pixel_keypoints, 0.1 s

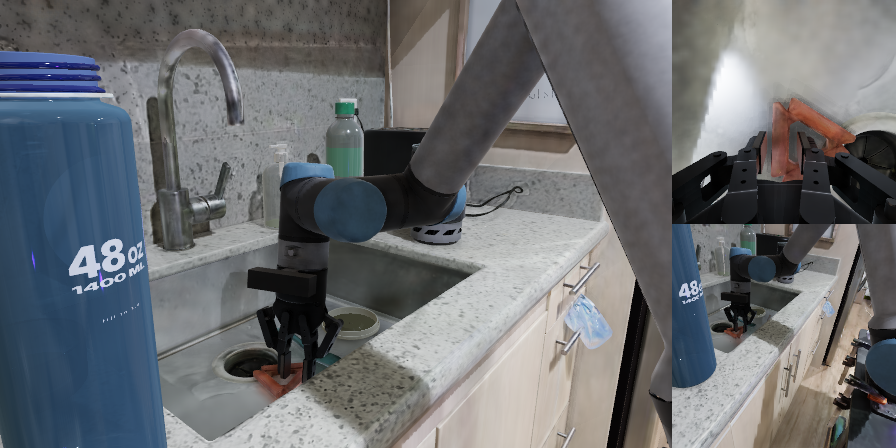R -59 215 694, -6 99 9, -94 -9 34, 28. Camera 410, 0 -97 -26

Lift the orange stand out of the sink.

R465599497476721496447712496
